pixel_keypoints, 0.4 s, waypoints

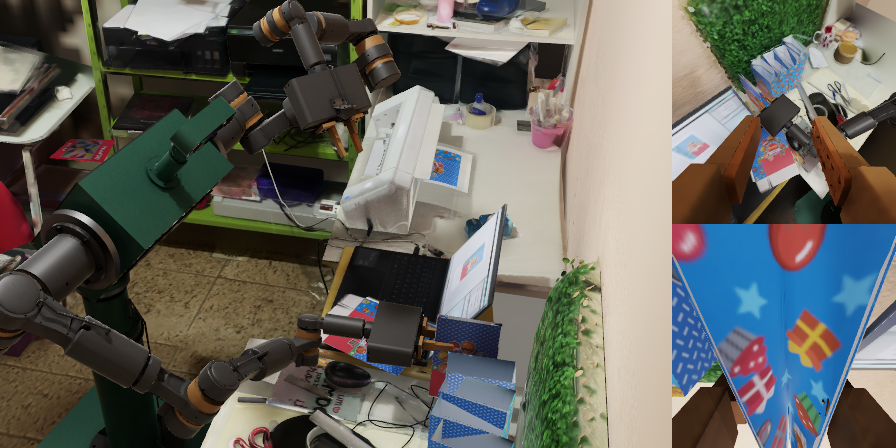R 218 229 1631, 98 12 -18, 22 -55 81, 23. L 26 -140 1539, 37 92 -10, -85 30 -43, 27. Base. Camera 1283, 0 -82 -58

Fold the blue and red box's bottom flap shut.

R562675496622695501623684490 L490299500504391501523382499 B500500500
